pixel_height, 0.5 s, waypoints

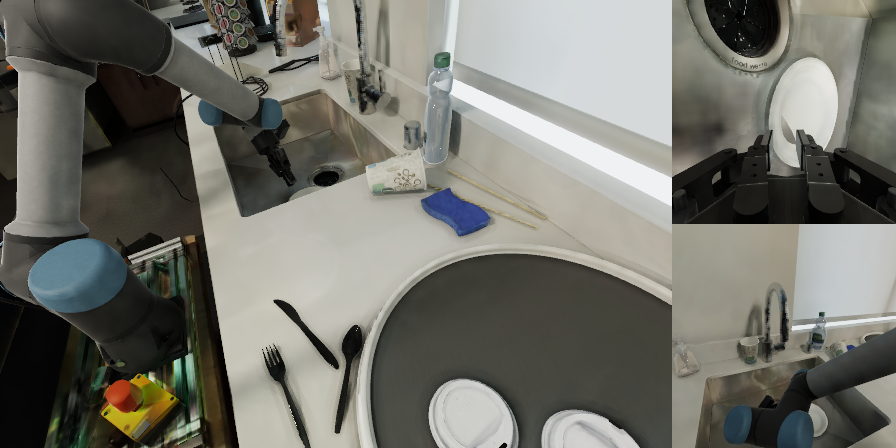R -226 571 822, 44 71 -54, 45 -70 -55, 22. Camera 627, -10 69 72, 99 14 0

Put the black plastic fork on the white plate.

R284178130518535496499
